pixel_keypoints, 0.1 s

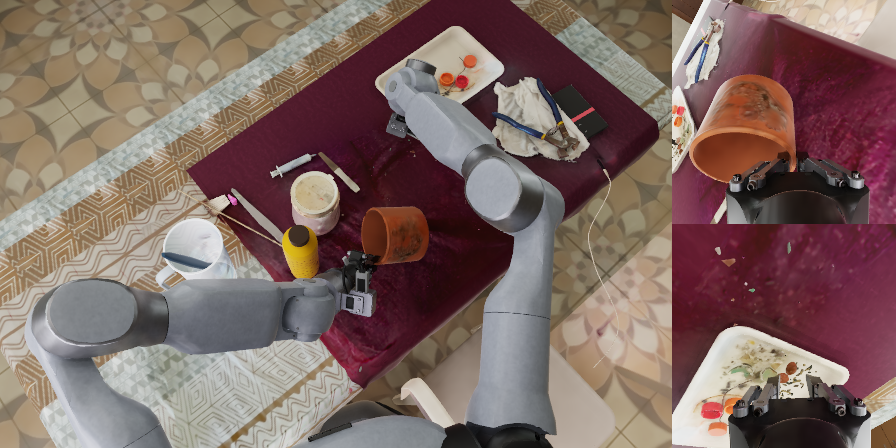R 168 -316 1335, 6 -23 97, -95 -30 -1, 33. L 87 74 1161, 47 -22 86, -5 96 27, 8. Camera 1158, 0 -37 -93

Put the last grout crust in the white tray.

R573303490579308491561299491 L517577489542558489543544490
